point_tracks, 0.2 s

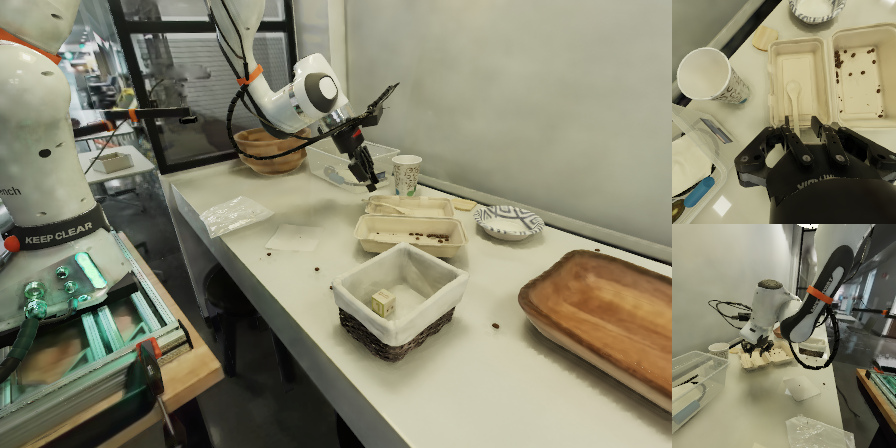R 100 -108 890, 49 80 35, -24 51 -83, 44. Camera 405, -5 -89 -46
0: (351.8, 144.9, 0.848)
1: (374.5, 179.3, 0.916)
2: (371.1, 188.9, 0.863)

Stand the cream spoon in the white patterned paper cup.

0: (352.5, 155.9, 0.869)
1: (376.4, 188.7, 0.932)
2: (374.1, 197.5, 0.876)
